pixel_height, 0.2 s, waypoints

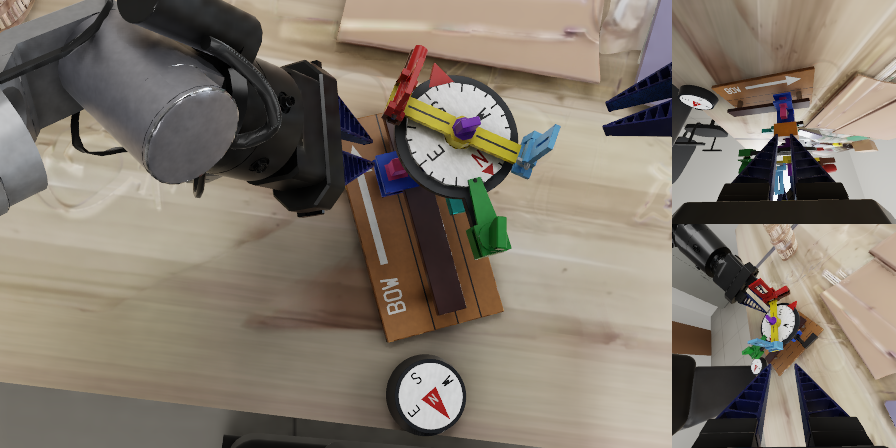R 314 630 204, -75 65 -11, 37 55 75, 35. L 108 704 183, 58 81 7, -8 -2 100, 20. Camera 847, 12 98 16, 99 -12 0

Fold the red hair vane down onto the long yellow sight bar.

R616113218499501501501 L379076233501541533499
